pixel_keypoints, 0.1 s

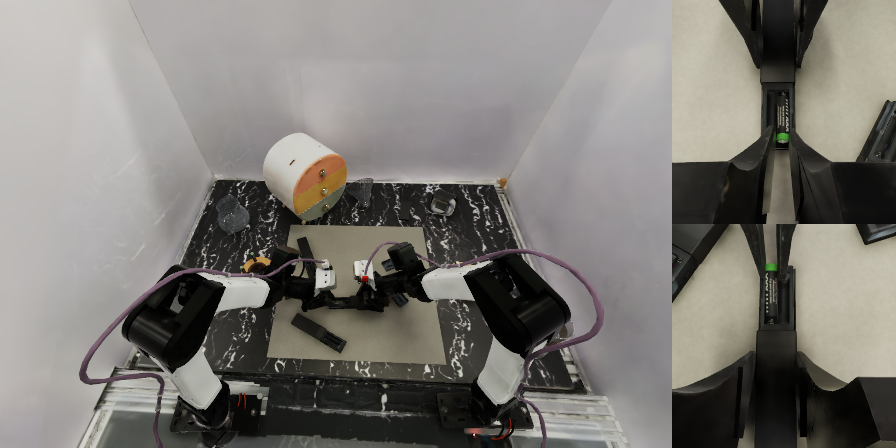R 66 218 838, -85 34 40, -1 -78 62, 34. L -11 216 825, 89 27 37, 2 78 -62, 9. Camera 817, -3 -62 -78

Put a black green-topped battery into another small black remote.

R562598500523623506522604494 L456602500496624495496604504
